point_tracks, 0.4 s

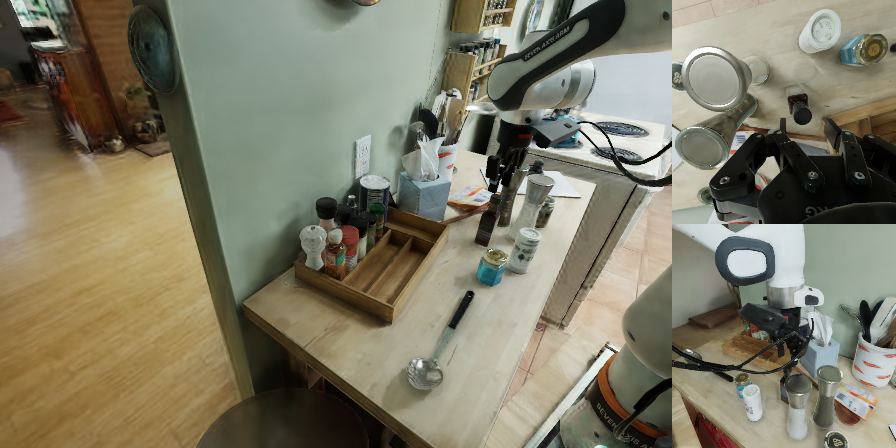R 415 -97 880, 0 82 57, -80 34 -49, 53. Camera 592, 0 -83 -56
0: (513.2, 140.4, 0.811)
1: (507.4, 181.7, 0.898)
2: (491.0, 189.9, 0.861)

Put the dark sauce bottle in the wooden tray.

0: (509.5, 155.1, 0.831)
1: (504.4, 194.1, 0.917)
2: (488.1, 202.8, 0.880)
